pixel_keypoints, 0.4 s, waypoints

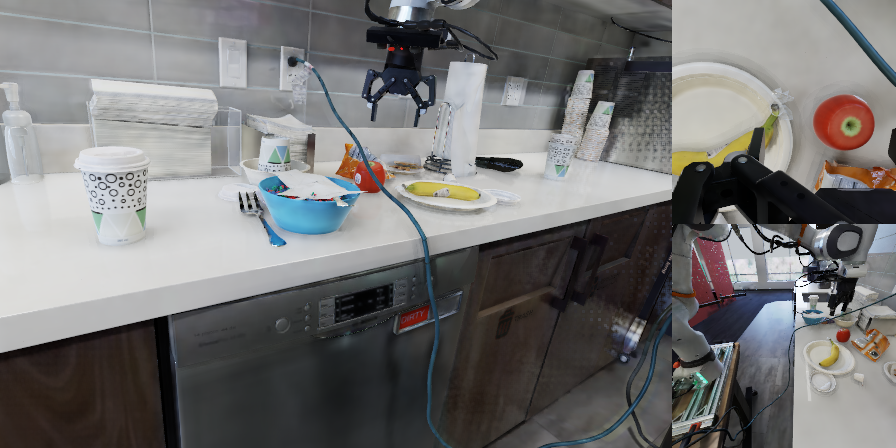R 124 -211 830, -10 94 32, -94 -20 29, 89. Camera 247, 9 -93 -35

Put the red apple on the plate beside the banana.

R555265530572358528525348538
